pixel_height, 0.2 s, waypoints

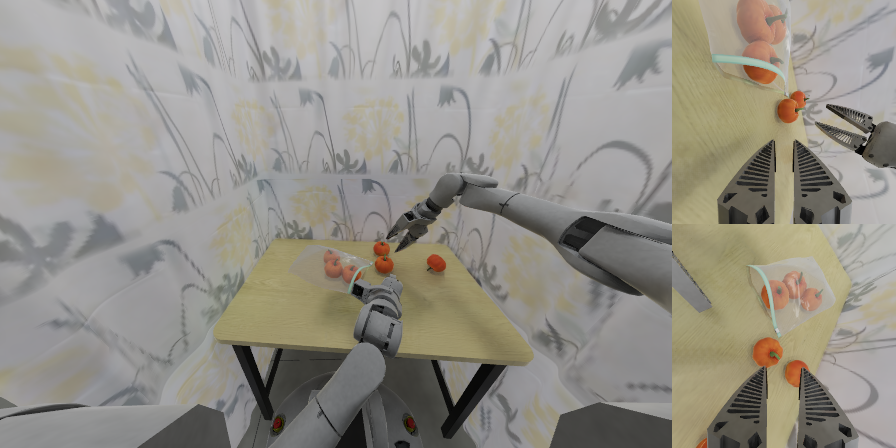R 245 447 678, -33 87 37, -40 -48 78, 58. L 197 503 509, 36 44 82, 27 -89 36, 31. Base. Camera 593, 0 46 89, 100 1 0

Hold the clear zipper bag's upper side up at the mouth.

R394243146500500500501 L391282090500500500501 B510502500
